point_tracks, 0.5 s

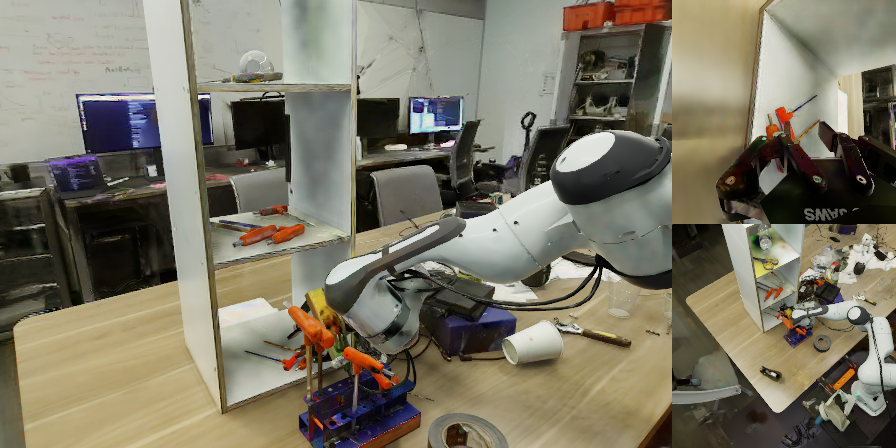R -86 267 943, -71 55 45, -43 -84 34, 38. Camera 596, -1 -96 -29
0: (335.4, 321.1, 0.889)
1: (302.3, 357.6, 0.933)
2: (291.7, 333.1, 0.953)

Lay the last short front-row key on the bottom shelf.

0: (335.2, 321.3, 0.887)
1: (302.0, 358.1, 0.931)
2: (291.4, 333.5, 0.951)
